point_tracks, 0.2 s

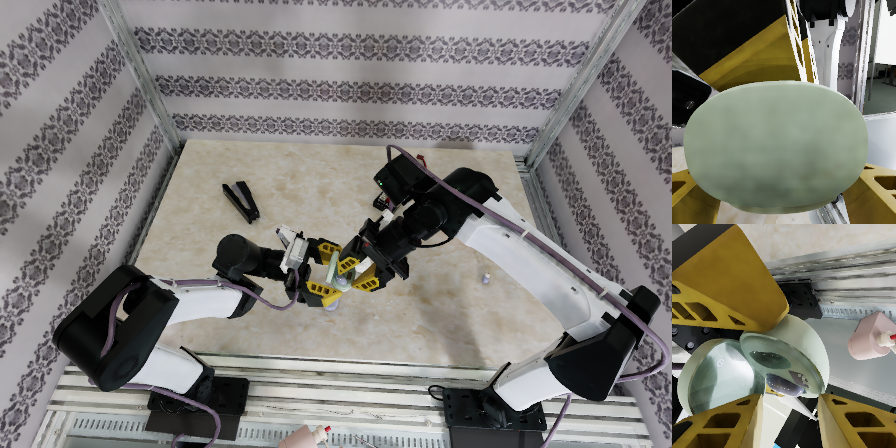R 25 90 611, -68 60 42, 71 69 16, 27. L 7 95 642, 96 14 -23, -25 80 -55, 58. Camera 837, 1 -57 -82
0: (403.6, 235.4, 0.561)
1: (340.9, 267.1, 0.608)
2: (360.1, 285.4, 0.615)
10: (278.6, 265.4, 0.670)
11: (334.8, 296.1, 0.621)
12: (345.2, 258.2, 0.663)

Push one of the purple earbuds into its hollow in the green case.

0: (400.9, 233.7, 0.557)
1: (339.1, 267.0, 0.604)
2: (356.3, 283.5, 0.610)
10: (278.6, 265.4, 0.670)
11: (335.2, 294.3, 0.622)
12: (344.7, 259.8, 0.661)
